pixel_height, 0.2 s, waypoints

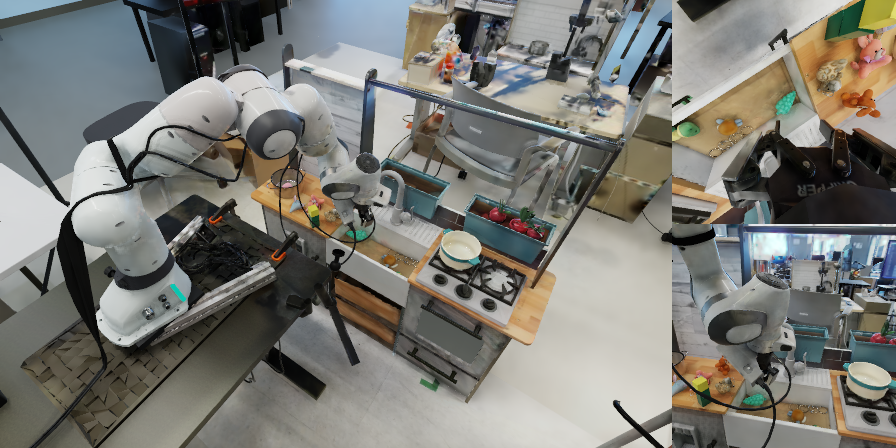R 77 940 964, -2 94 34, -43 -31 85, 67. Camera 1152, 0 71 70, 100 0 0

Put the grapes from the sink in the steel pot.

R360218190504502504501
